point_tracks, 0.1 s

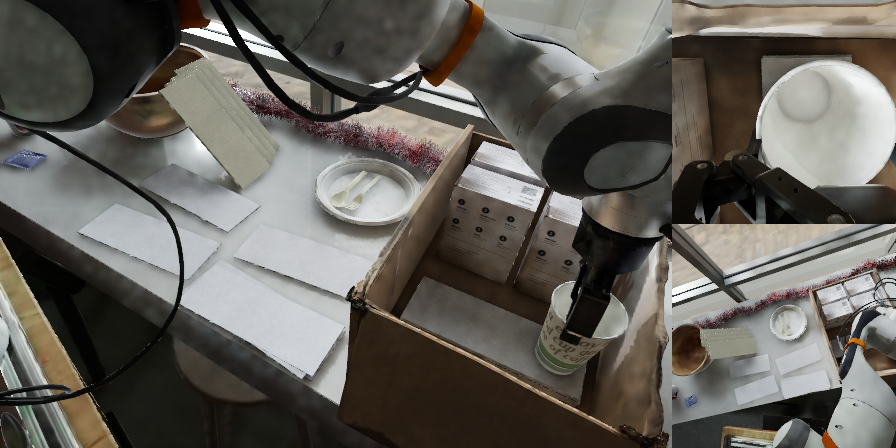R 304 116 578, 2 76 65, -50 57 -65, 88. Camera 603, 2 -74 -68
0: (608.8, 246.0, 0.501)
1: (580.9, 287.0, 0.614)
2: (567.3, 346.3, 0.543)

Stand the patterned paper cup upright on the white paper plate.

0: (614.0, 248.3, 0.501)
1: (585.1, 288.0, 0.614)
2: (572.2, 348.2, 0.544)
